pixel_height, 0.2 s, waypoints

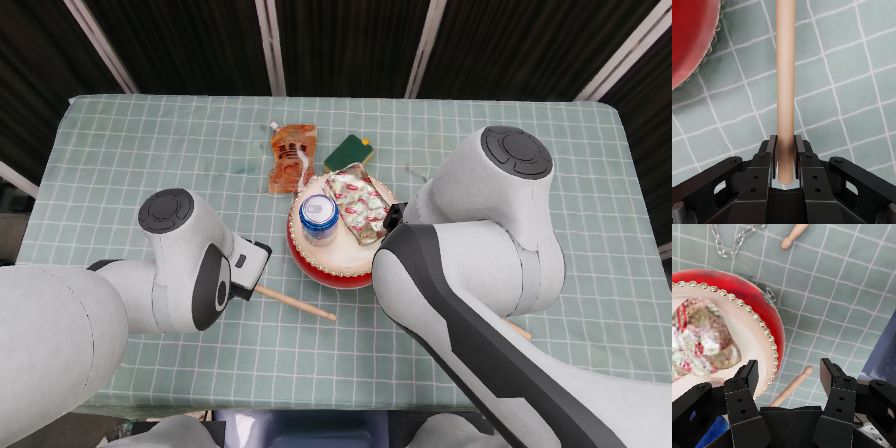R 96 640 182, -21 98 -5, 24 0 -97, 55. L -180 786 189, 8 100 -3, -37 0 -93, 14. Camera 854, 1 93 36, 100 -1 0

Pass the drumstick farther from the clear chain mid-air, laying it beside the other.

R393264215500500500501 L257286103500479498486
